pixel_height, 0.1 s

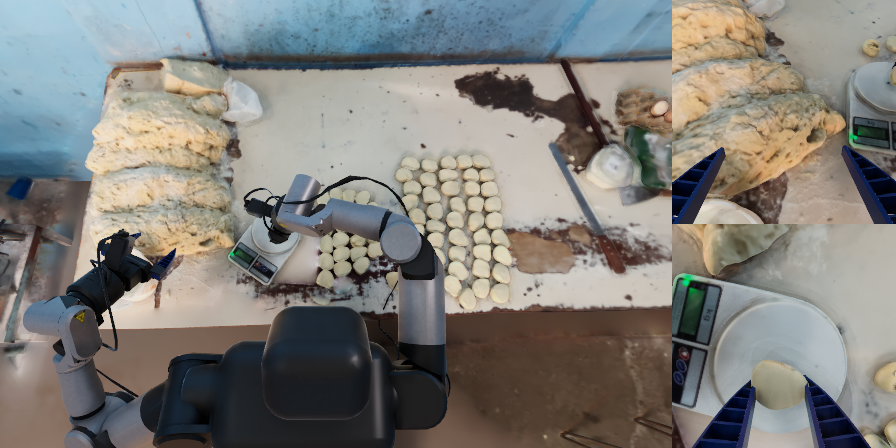R -156 1072 353, -32 94 12, 34 0 94, 40. L -456 958 269, 30 60 74, 92 1 -39, 102. Camera 1144, 1 95 33, 100 -2 0

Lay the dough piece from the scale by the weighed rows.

R283228071499499500498
